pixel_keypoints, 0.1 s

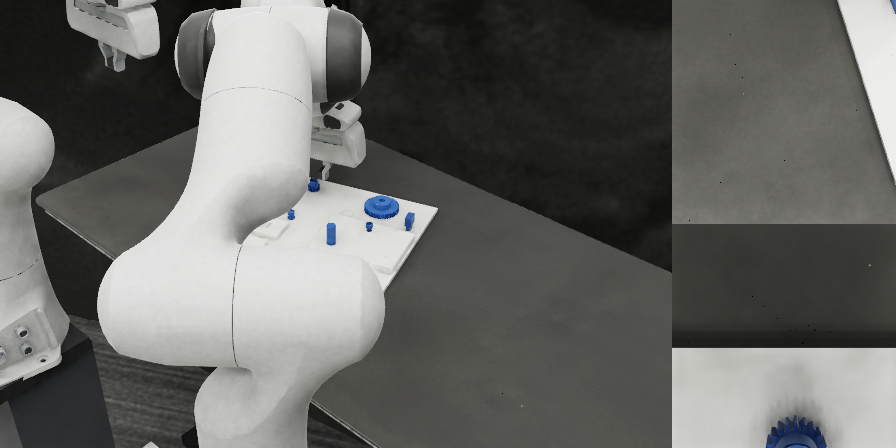R -45 -97 1535, 1 83 56, 90 23 -36, 34. L -355 -260 1353, -4 84 54, 73 39 -56, 0. Camera 840, 0 -82 -57

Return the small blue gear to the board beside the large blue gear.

R477337506464420506492430506 L273151500
